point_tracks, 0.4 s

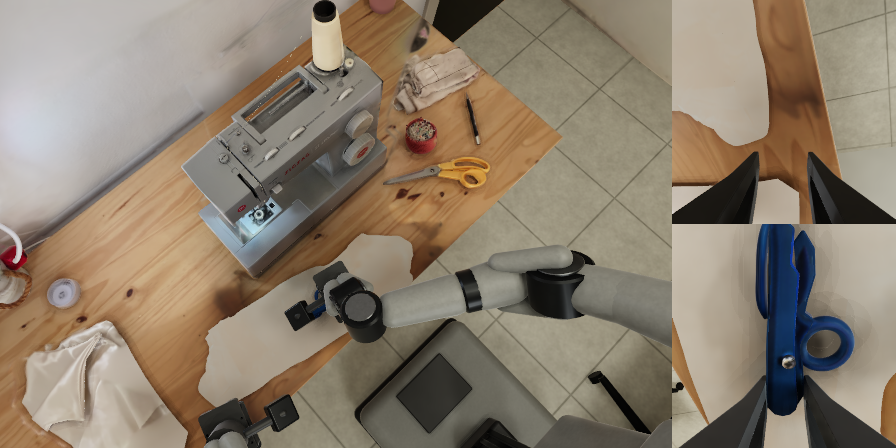R 7 150 929, -1 27 96, -51 -83 23, 23. L -169 345 781, -6 15 99, 43 90 -11, 31. Camera 962, 0 -28 -96
0: (340.5, 289.1, 0.813)
1: (345.0, 305.9, 0.924)
2: (334.3, 288.0, 0.934)
10: (226.2, 445.7, 0.663)
11: (244.9, 436.8, 0.778)
12: (232.9, 408.7, 0.784)

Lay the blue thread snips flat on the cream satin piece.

0: (340.2, 291.8, 0.821)
1: (341.6, 303.3, 0.934)
2: (336.6, 295.0, 0.939)
10: (226.3, 445.7, 0.663)
11: (245.0, 436.9, 0.778)
12: (232.8, 408.6, 0.784)
